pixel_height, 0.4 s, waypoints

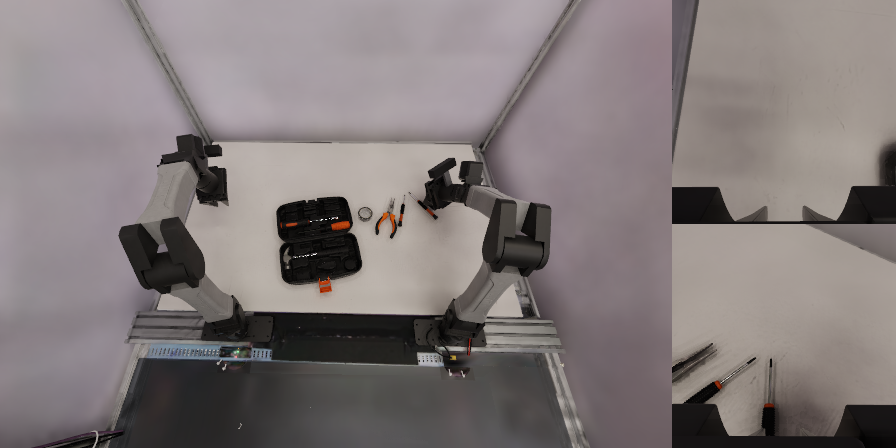R 330 811 554, -41 69 60, 82 -2 58, 30. L -362 715 478, -5 92 39, 99 0 12, 30. Camera 843, 0 87 49, 100 0 0

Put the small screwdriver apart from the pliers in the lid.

R427206016495501500500 L222204129500500500499
